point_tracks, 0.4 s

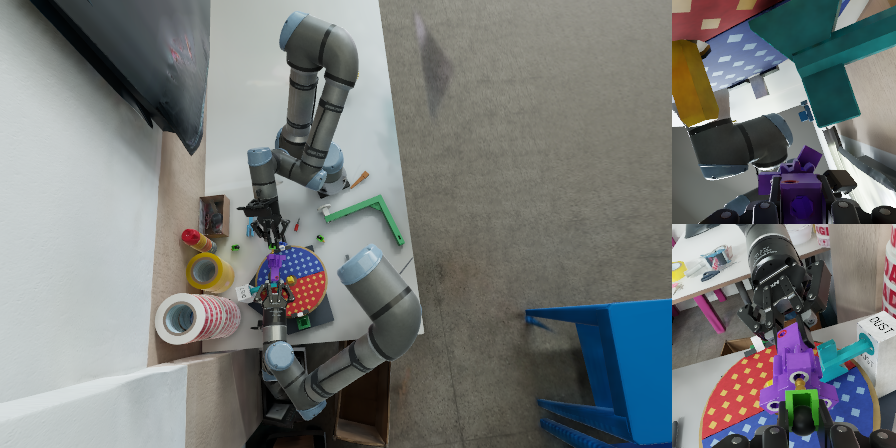R -211 72 1218, 9 94 32, -97 2 23, 22. L -209 177 1218, -8 -90 43, -95 -7 -32, 27. Camera 1429, 0 -26 -96
0: (268.3, 211.4, 1.180)
1: (279.6, 245.1, 1.213)
2: (267.9, 245.2, 1.223)
10: (274.5, 311.9, 1.166)
11: (267.2, 276.2, 1.210)
12: (281.2, 276.5, 1.225)

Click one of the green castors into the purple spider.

0: (268.1, 213.2, 1.178)
1: (276.3, 247.0, 1.214)
2: (270.7, 247.0, 1.219)
10: (274.5, 311.9, 1.166)
11: (271.2, 276.3, 1.214)
12: (277.2, 276.4, 1.221)
